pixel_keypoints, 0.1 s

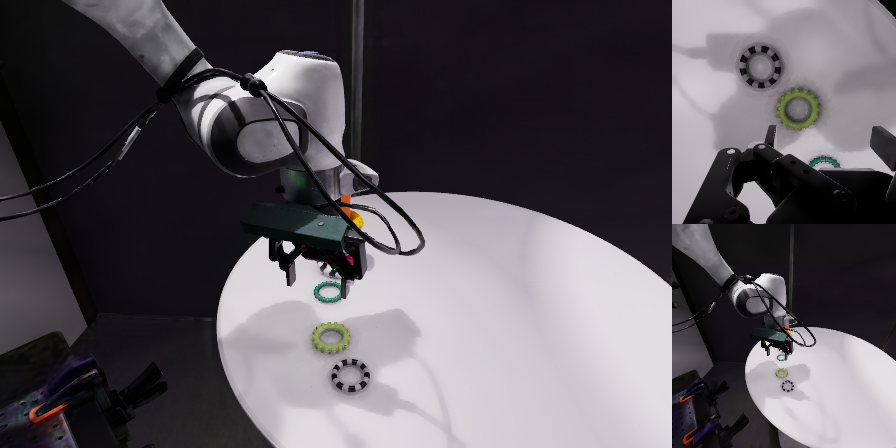R -28 104 624, 1 88 48, -94 -16 31, 88. Camera 509, -1 -87 -49

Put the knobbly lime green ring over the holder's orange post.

R487523528521628527460607525
